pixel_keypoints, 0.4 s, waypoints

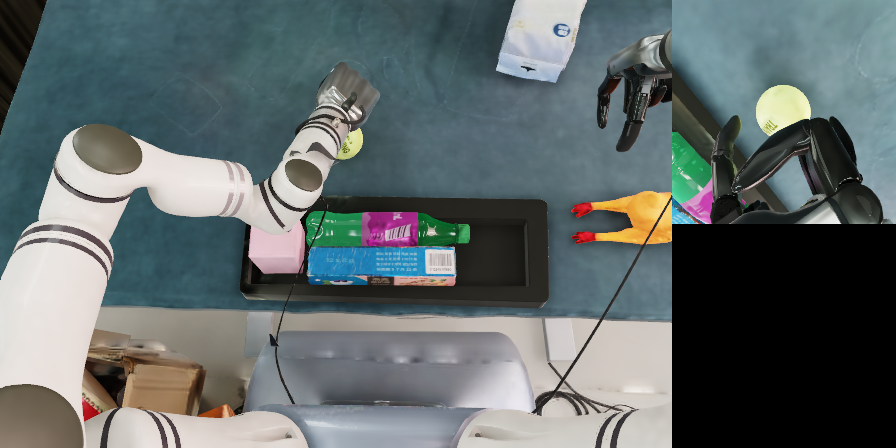R 365 -120 759, -37 77 52, 9 -53 84, 70, tips -20 82 132, -31 141 143, -31 76 88, -43 83 71, -60 84 59. L 7 -157 931, 8 43 90, 52 -78 33, 93, tips 31 71 135, 46 153 141, 41 79 87, 54 83 72, 65 80 56. Camera 835, -9 -43 -90

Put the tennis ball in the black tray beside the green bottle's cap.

R837238500789388496765344503t500501499i500499500 L500297523524329521487407519t500500500i500499500
